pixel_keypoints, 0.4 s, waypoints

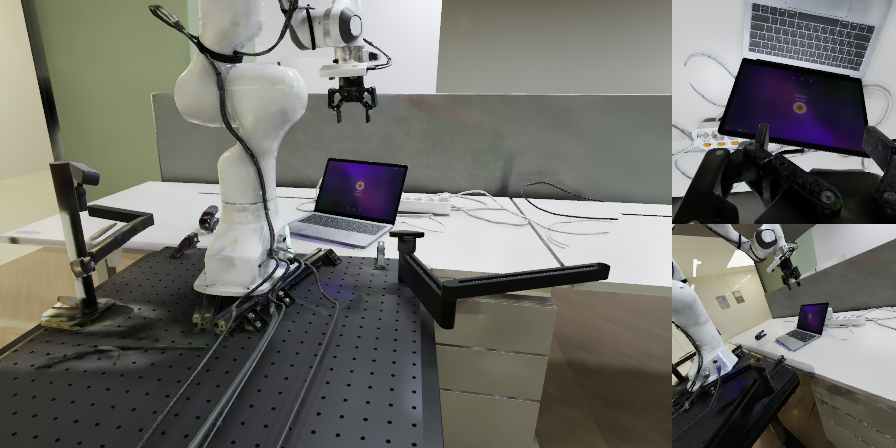R 55 -310 1307, 8 91 41, -93 -8 35, 84. Camera 438, 0 -95 -31

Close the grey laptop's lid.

R534342629549396622522393627
